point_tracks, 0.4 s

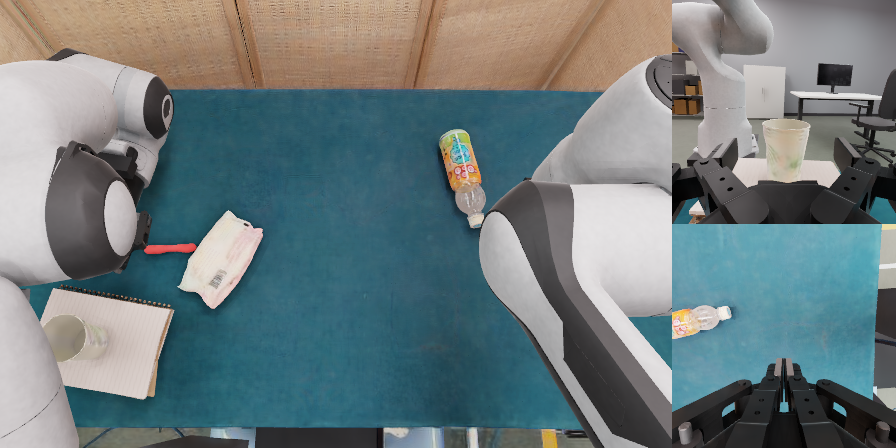R 237 27 606, 0 36 93, -9 93 -35, 2. L -386 61 719, -16 90 -40, -99 -17 1, 85. Camera 868, 1 -36 -93
0: (557.7, 208.9, 0.494)
1: (516.1, 236.5, 0.610)
2: (516.9, 252.0, 0.602)
10: (114.9, 195.5, 0.767)
11: (55.2, 257.7, 0.720)
12: (121.2, 269.0, 0.719)

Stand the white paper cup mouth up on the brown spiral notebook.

done
